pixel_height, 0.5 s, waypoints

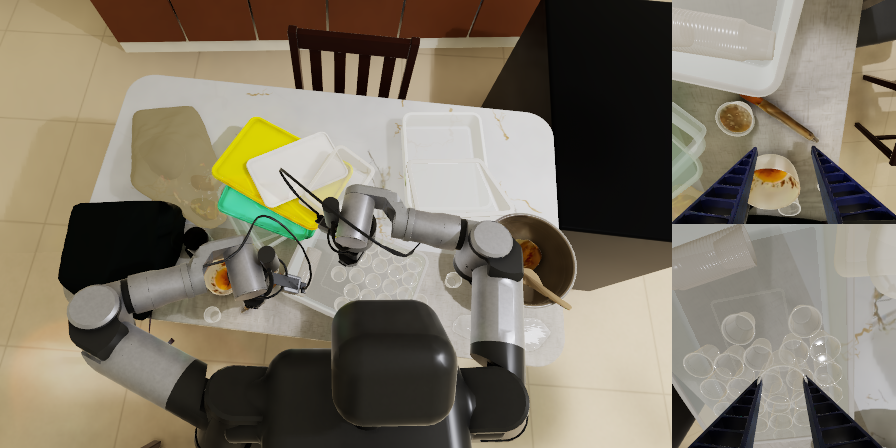R 61 1083 285, 0 100 -1, 54 1 84, 41. L -197 1092 194, 0 100 0, -15 0 -99, 55. Camera 1204, 0 95 32, 100 0 0

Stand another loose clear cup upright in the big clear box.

R325257094500499500499 L212309097500474500501
